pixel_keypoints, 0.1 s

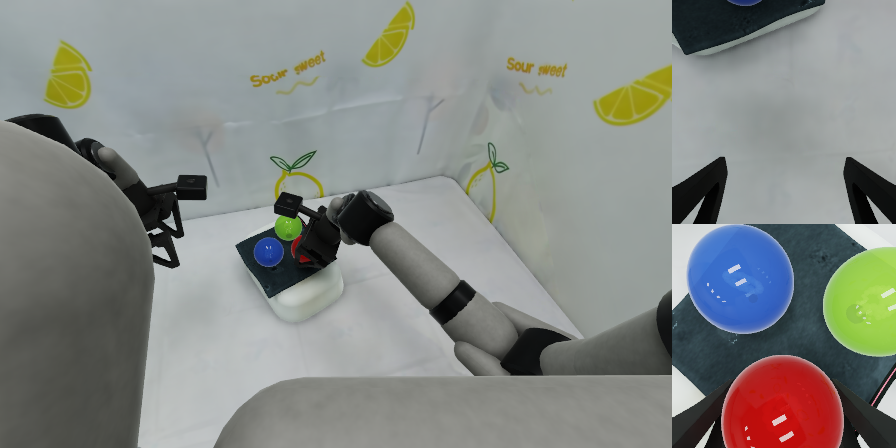R -65 57 684, -54 48 69, 26 -68 68, 59. L -276 39 567, 28 70 66, 25 61 -75, 73. Base. Camera 627, 0 -69 -72

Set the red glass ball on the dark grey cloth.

R500501508465553528472533487 L291456500337566495343509503 B500500500
